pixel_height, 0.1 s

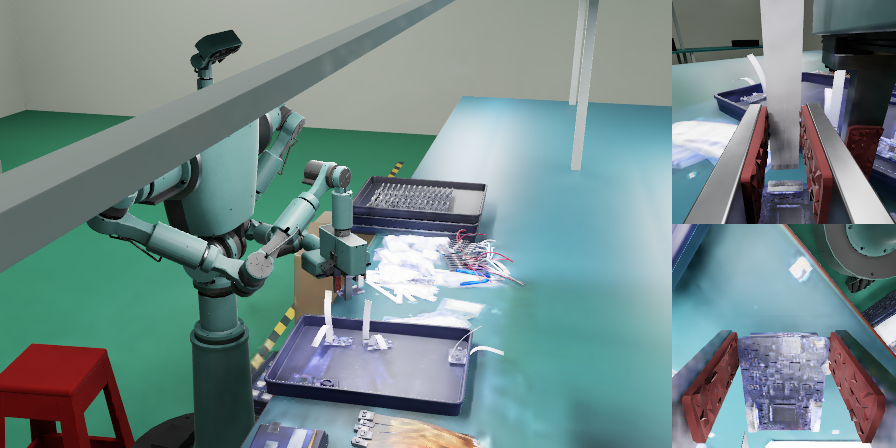R 16 789 1701, 1 100 0, -50 1 87, 40. L 53 755 1715, 50 0 -86, -86 0 -50, 13. Camera 852, 0 34 94, 100 0 0

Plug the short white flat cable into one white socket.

R342290064500500500460 L359276095500500500498
